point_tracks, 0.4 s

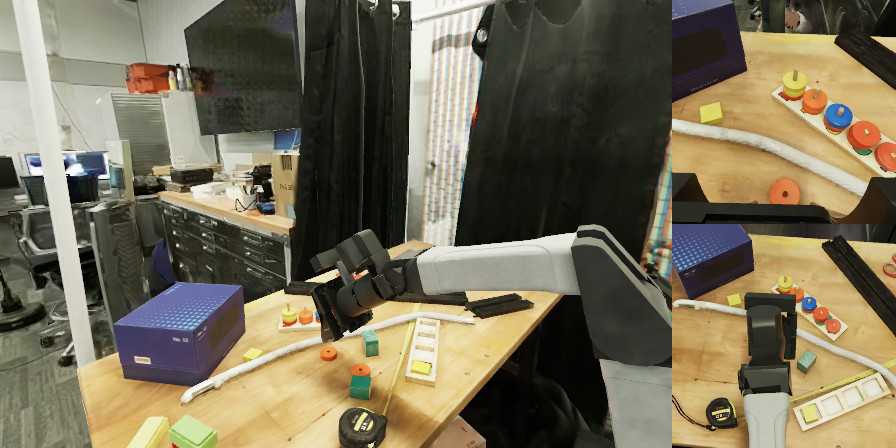R -3 222 663, -53 45 72, 72 -21 66, 46. Camera 447, -4 -97 -25
0: (370.7, 319.5, 0.577)
1: (322.5, 341.1, 0.641)
2: (346.2, 326.9, 0.685)

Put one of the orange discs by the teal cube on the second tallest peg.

0: (370.6, 321.7, 0.579)
1: (322.6, 344.9, 0.641)
2: (345.8, 330.6, 0.686)
